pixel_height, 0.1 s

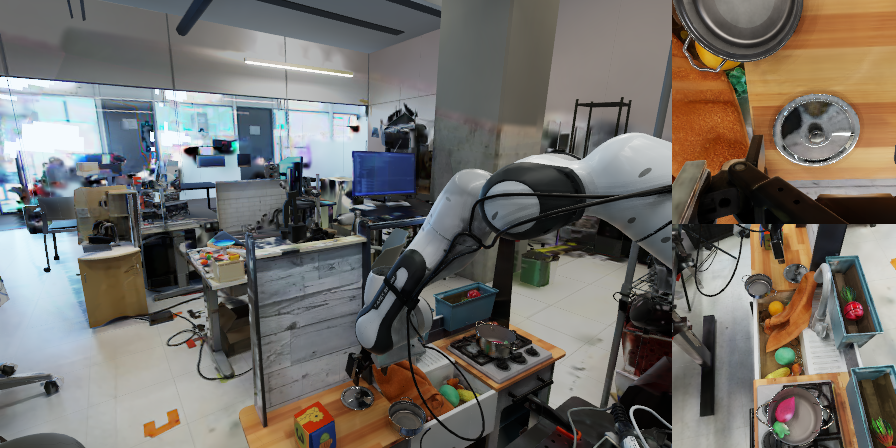R 94 624 808, -7 99 15, -89 1 -46, 89. Camera 886, 0 22 97, 100 0 0

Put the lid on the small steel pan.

R369380258501500501460
